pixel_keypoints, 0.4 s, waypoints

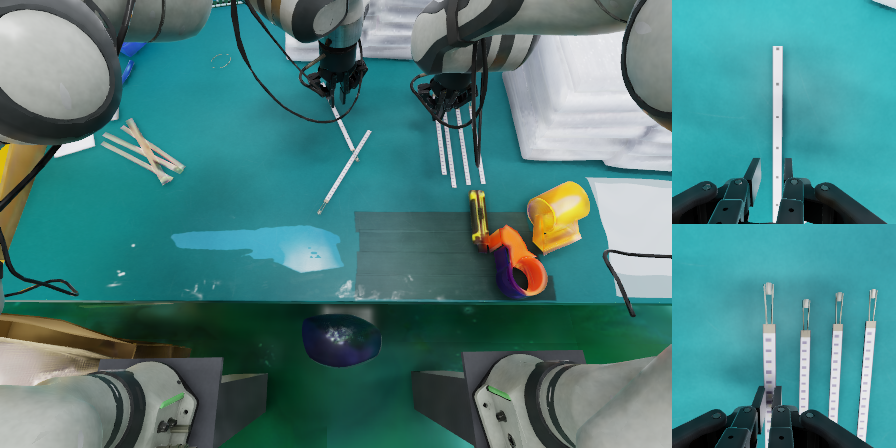R 242 -260 808, 1 37 93, 100 1 -1, 10. L 2 -296 810, -1 37 93, 94 -33 14, 24. Camera 704, 0 -37 -93

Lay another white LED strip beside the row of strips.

R615286518595343515604343515 L502263524511319521491327520
